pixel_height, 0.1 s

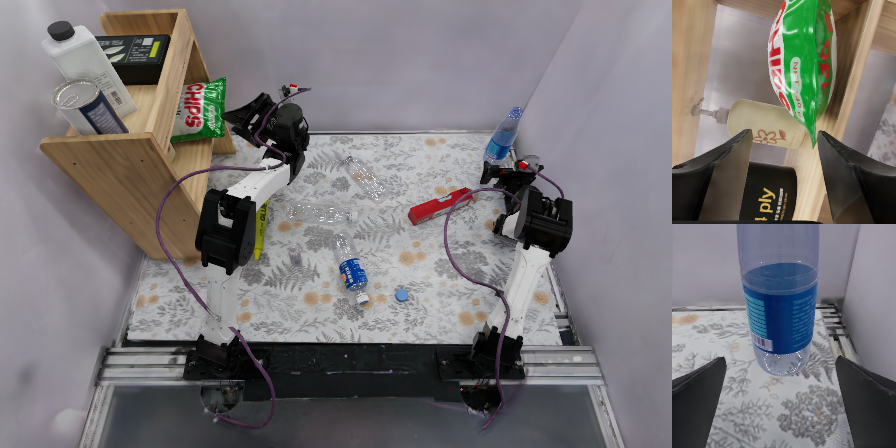R 499 895 744, 1 -15 99, 100 0 -1, 89. L -266 673 700, -82 -2 58, 14 96 23, 56. Camera 961, -1 86 51, 100 1 0

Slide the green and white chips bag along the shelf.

R502162066500500500501 L233123275500499501499
